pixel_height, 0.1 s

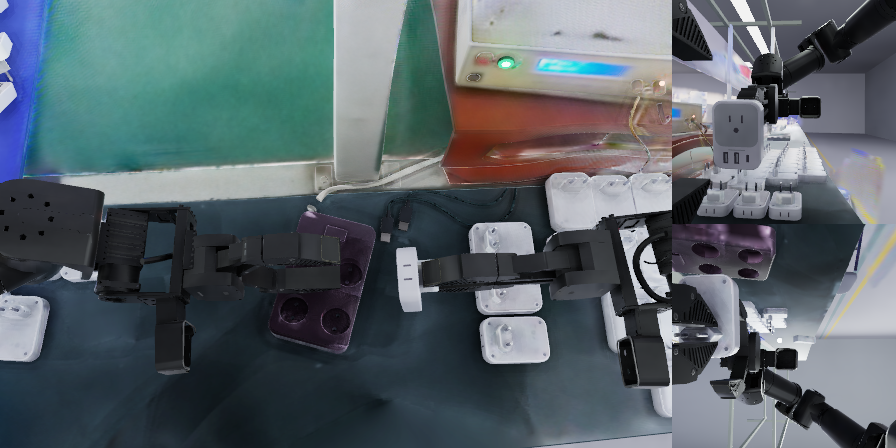R 106 574 138, -98 17 -3, -17 -99 0, 14. L 17 578 151, 100 0 3, 0 100 -1, 102. Camera 757, 0 95 32, 100 0 0

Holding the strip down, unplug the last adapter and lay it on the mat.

R442286179500500491486 L348265177500500500499
